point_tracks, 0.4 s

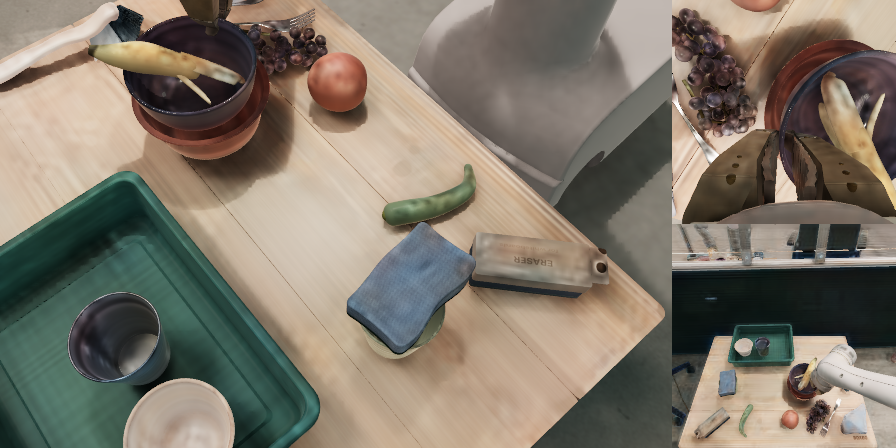R -143 -231 669, -5 63 77, -25 74 -62, 8. Camera 597, 0 -46 -89
0: (198.9, -82.8, 0.576)
1: (217.3, 18.6, 0.678)
2: (208.1, 31.4, 0.661)

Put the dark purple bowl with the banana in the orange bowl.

0: (201.9, -73.5, 0.586)
1: (218.4, 26.7, 0.685)
2: (212.1, 35.8, 0.673)
